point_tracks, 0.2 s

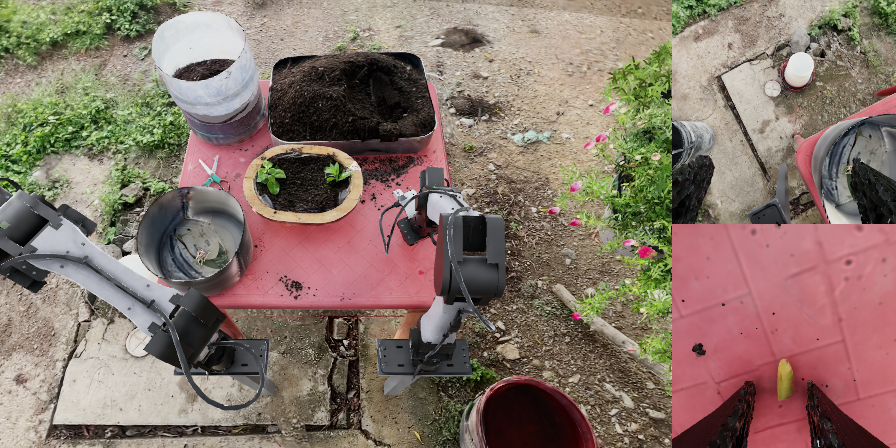R 200 29 1058, -9 31 95, 90 -38 21, 37. L -498 50 714, -43 20 88, 48 -77 41, 94. Camera 962, -1 -47 -88
0: (425.3, 220.8, 0.944)
1: (402.2, 239.3, 1.052)
2: (420.7, 231.0, 1.064)
10: (42.4, 241.0, 0.608)
11: (80.6, 227.2, 0.737)
12: (31.4, 278.6, 0.690)

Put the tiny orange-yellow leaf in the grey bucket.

0: (424.7, 219.3, 0.950)
1: (401.9, 238.2, 1.057)
2: (420.4, 230.6, 1.069)
10: (42.3, 240.8, 0.608)
11: (80.7, 227.2, 0.738)
12: (31.5, 278.5, 0.691)
